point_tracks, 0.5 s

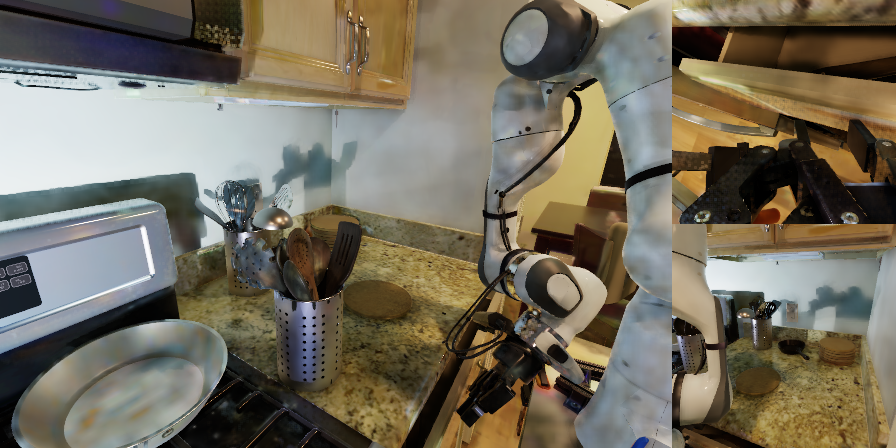R 243 355 616, -70 71 -5, 18 25 95, 36. Camera 452, 2 -95 -31
0: (510.2, 367.2, 0.622)
1: (469.9, 419.2, 0.589)
2: (464.1, 410.2, 0.642)

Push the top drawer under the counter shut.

0: (489.9, 369.8, 0.641)
1: (441.9, 411.9, 0.623)
2: (438.9, 400.5, 0.678)
